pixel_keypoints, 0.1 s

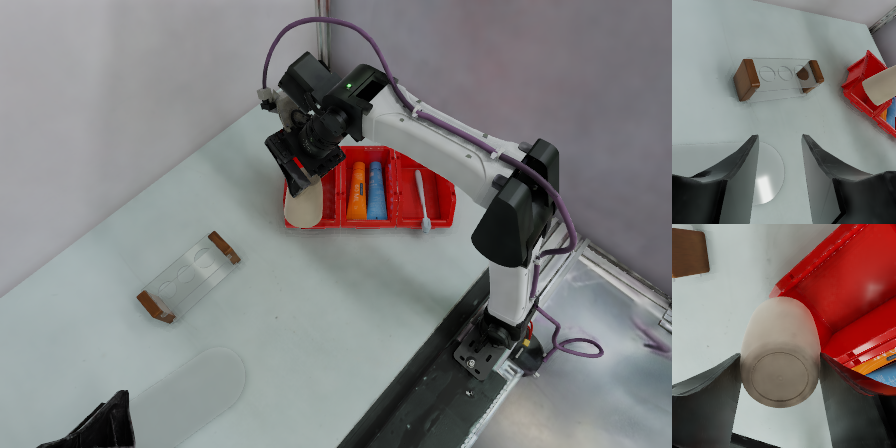R -59 -82 686, -48 27 84, 64 -55 54, 60. L -300 239 475, -30 -72 62, 78 -56 -28, 35. Camera 764, -1 -40 -91

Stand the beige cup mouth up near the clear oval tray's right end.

R507403458452453438467443422 L265887490299732480283749502
